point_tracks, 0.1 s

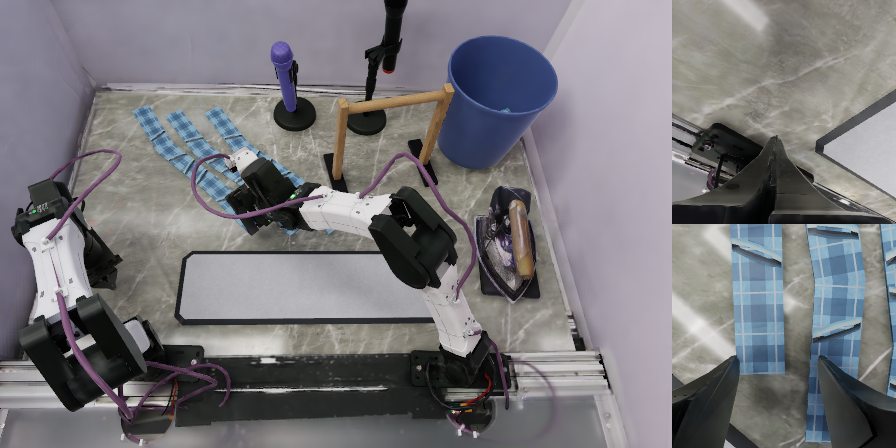R -181 -32 1082, -54 -13 83, 71 -61 36, 65. L -439 112 928, -16 38 91, 73 -58 37, 0. Camera 980, 6 -49 -87
0: (279.2, 216.2, 0.982)
1: (241.1, 221.2, 1.067)
2: (270.3, 198.6, 1.098)
10: (89.9, 263.0, 0.818)
11: (113.5, 278.7, 0.931)
12: (104.2, 285.2, 0.924)

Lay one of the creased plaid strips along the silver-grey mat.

0: (273.7, 216.7, 0.983)
1: (236.0, 223.2, 1.067)
2: (265.2, 200.7, 1.100)
10: (89.8, 262.8, 0.818)
11: (113.5, 278.6, 0.931)
12: (104.1, 285.1, 0.924)
